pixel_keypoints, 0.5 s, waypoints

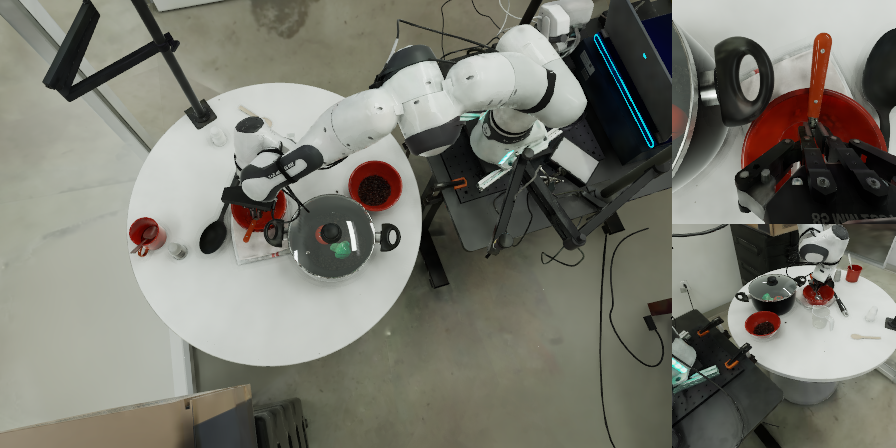R -233 -28 1430, -8 63 77, -98 -19 6, 11. Camera 1430, 0 -27 -96

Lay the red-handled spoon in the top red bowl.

R419444501429488500413483501
